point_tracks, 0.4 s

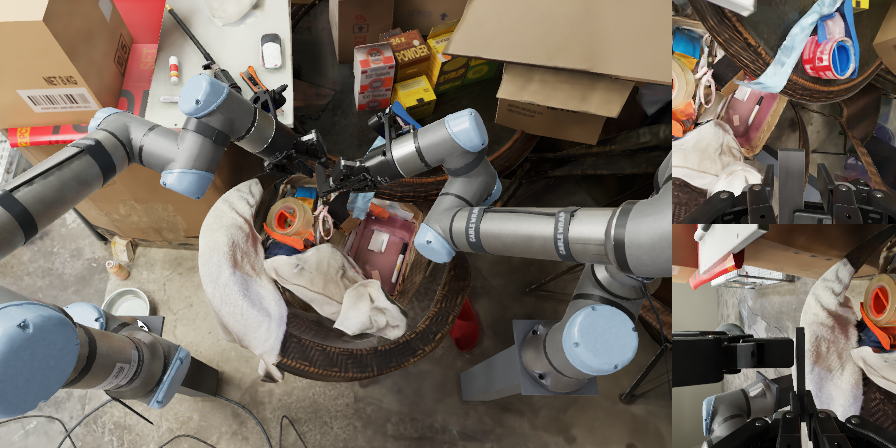R -14 -75 1004, -81 29 51, 58 29 76, 8. L -40 -117 1017, 58 29 76, 80 -39 -46, 41. Camera 1137, -1 -40 -92
0: (378.8, 167.1, 0.942)
1: (324.9, 185.2, 0.993)
2: (332.9, 189.8, 1.015)
10: (278.1, 144.0, 0.925)
11: (328.3, 161.3, 1.003)
12: (305.6, 174.2, 1.031)

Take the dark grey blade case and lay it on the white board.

0: (378.8, 167.0, 0.943)
1: (326.0, 185.7, 0.996)
2: (331.8, 189.1, 1.012)
10: (280.3, 145.8, 0.932)
11: (329.8, 163.0, 1.010)
12: (307.4, 175.7, 1.037)
